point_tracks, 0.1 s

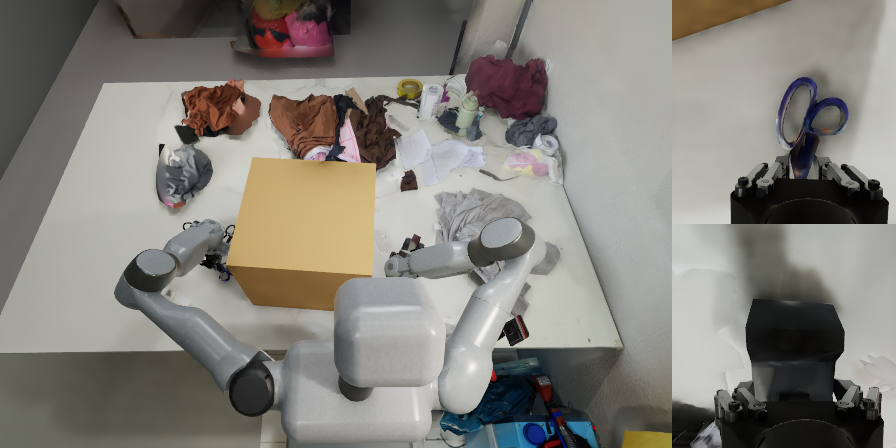R 274 140 1419, 27 1 96, -88 -41 25, 81. L -461 162 1443, -14 44 89, -35 82 -46, 28. Camera 1352, -2 -50 -87
0: (405.0, 263.7, 1.303)
1: (420.2, 266.4, 1.406)
2: (395.6, 255.0, 1.431)
10: (212.5, 254.3, 1.336)
11: (214.2, 271.0, 1.432)
12: (220.3, 260.4, 1.454)

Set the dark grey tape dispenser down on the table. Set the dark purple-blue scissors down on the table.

0: (404.6, 266.5, 1.313)
1: (414.8, 266.9, 1.420)
2: (400.3, 260.3, 1.436)
10: (213.4, 255.9, 1.347)
11: (216.7, 269.4, 1.449)
12: (219.2, 264.9, 1.458)
